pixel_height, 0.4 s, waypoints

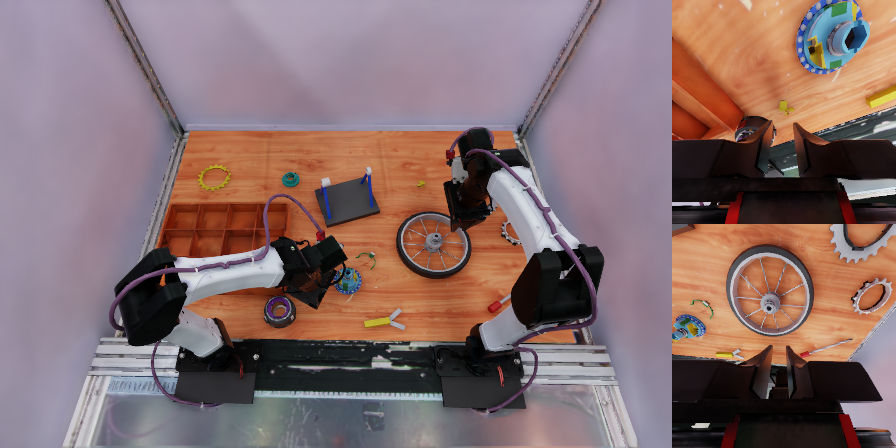R 280 783 462, -4 97 22, 99 1 12, 22. L -81 887 318, 12 96 24, 88 1 -48, 35. Camera 936, -2 86 51, 100 2 0

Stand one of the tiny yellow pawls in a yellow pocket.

R458225154500500500501 L312298044501507500500
